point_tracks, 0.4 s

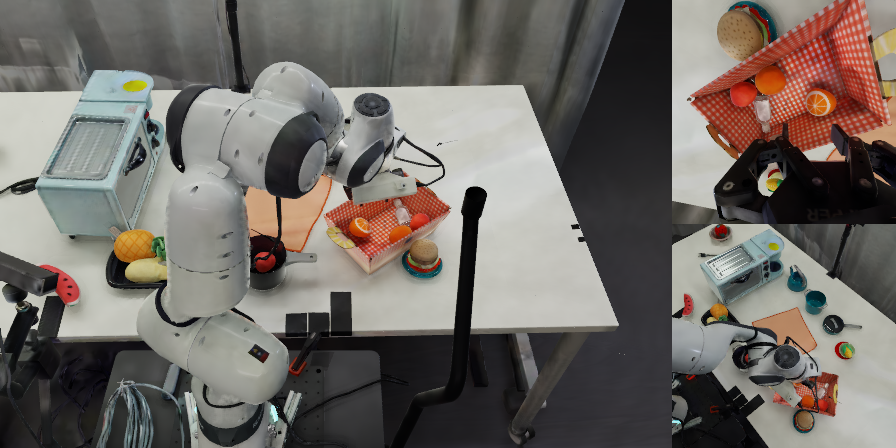R 89 -58 1392, 7 48 87, -98 18 -2, 57. Camera 1157, 0 -65 -76
0: (372.8, 171.2, 1.288)
1: (389.2, 196.7, 1.393)
2: (357.5, 202.4, 1.391)

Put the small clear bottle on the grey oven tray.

0: (390.2, 168.5, 1.311)
1: (405.3, 193.6, 1.416)
2: (374.1, 200.1, 1.413)
